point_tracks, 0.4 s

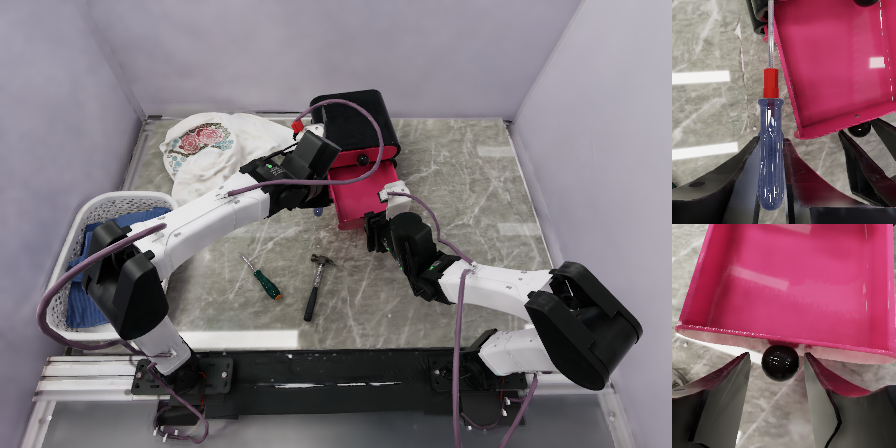R 95 -1 872, -33 -56 76, 94 -29 18, 47. L -37 -63 811, 16 -20 97, 98 -5 -17, 19. Camera 860, 2 -50 -86
0: (400.7, 256.2, 0.781)
1: (363.7, 228.0, 0.866)
2: (390.2, 219.5, 0.878)
10: (305.9, 203.0, 0.695)
11: (327.8, 194.4, 0.807)
12: (310.1, 195.5, 0.814)

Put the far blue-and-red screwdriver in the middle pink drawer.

0: (408.4, 263.8, 0.751)
1: (369.2, 234.8, 0.837)
2: (396.6, 225.7, 0.850)
10: (344.7, 197.8, 0.698)
11: (350.2, 193.5, 0.816)
12: (341.3, 195.7, 0.818)
